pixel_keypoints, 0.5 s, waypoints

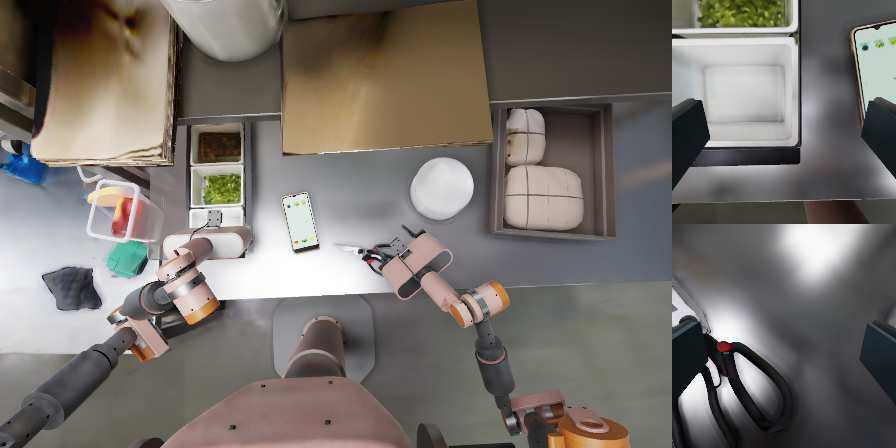R 142 42 950, -31 -43 85, 75 -66 -6, 78. L -246 15 857, 0 -17 98, 100 -4 0, 78. Camera 1030, 0 -14 -99

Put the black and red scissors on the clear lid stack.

R552545442525565455539509470 L375527500
